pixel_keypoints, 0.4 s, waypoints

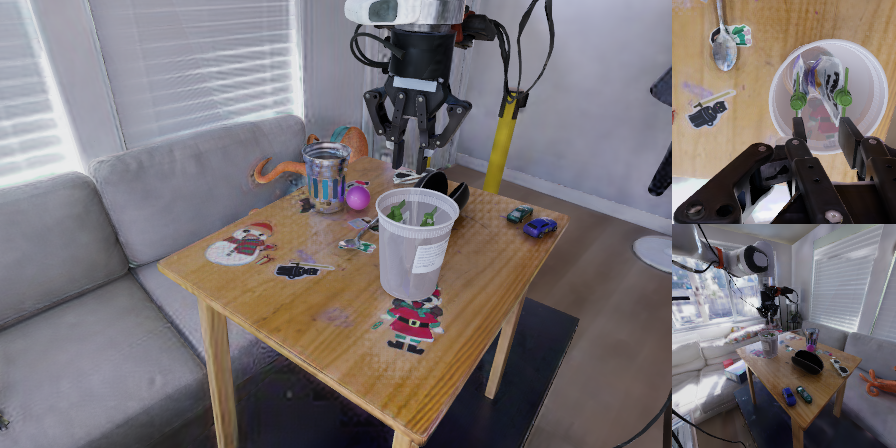R 99 -84 583, -1 86 52, 85 28 -45, 31. Camera 433, 1 -86 -52

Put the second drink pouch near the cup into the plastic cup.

R587197448538338477616362430
